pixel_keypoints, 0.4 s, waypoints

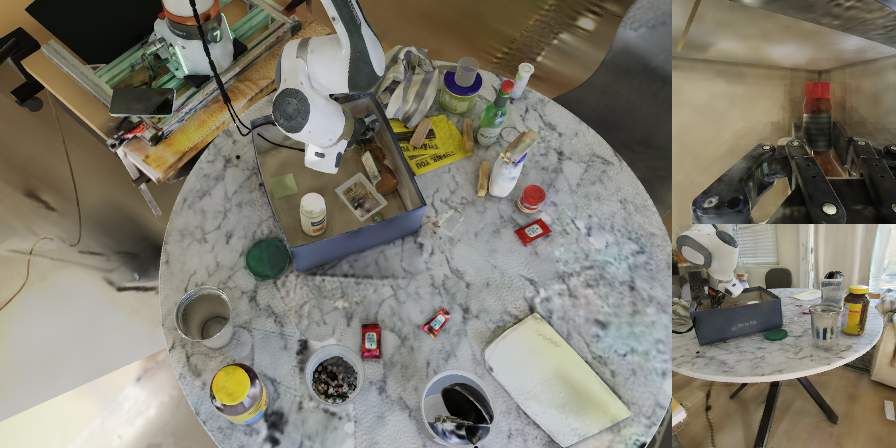R 60 -188 1161, 39 -2 92, 81 -47 -35, 31. Camera 985, 0 -45 -89

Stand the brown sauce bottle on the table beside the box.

R510366503521385502538369504
